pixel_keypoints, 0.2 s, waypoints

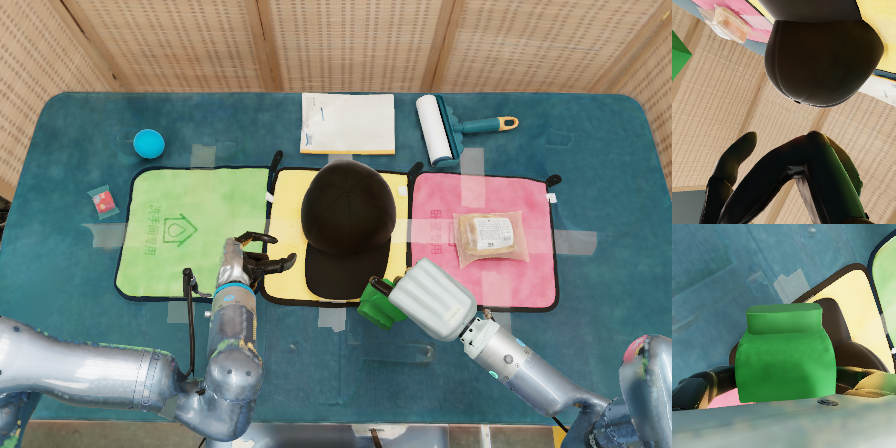R 95 113 699, -37 23 90, -77 -61 -17, 64, tips -15 89 124, -26 142 138, -35 86 99, -47 84 79, -64 80 73. L -88 42 734, 76 -51 41, -64 -43 64, 50, tips 30 90 116, 51 135 131, 46 83 83, 57 81 65, 70 83 52. Camera 851, -1 -38 -93

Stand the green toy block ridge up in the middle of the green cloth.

R593578496554597491538574499t500500500i500500500 L386610492435528494460556485
